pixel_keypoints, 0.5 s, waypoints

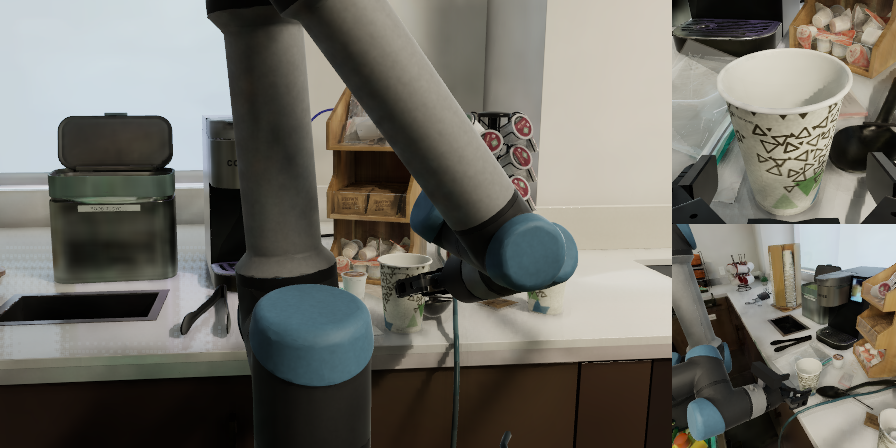R 138 97 1087, -39 21 89, 91 -8 42, 85. Camera 383, 0 -98 -19

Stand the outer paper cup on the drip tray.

R609574549543596546595585542
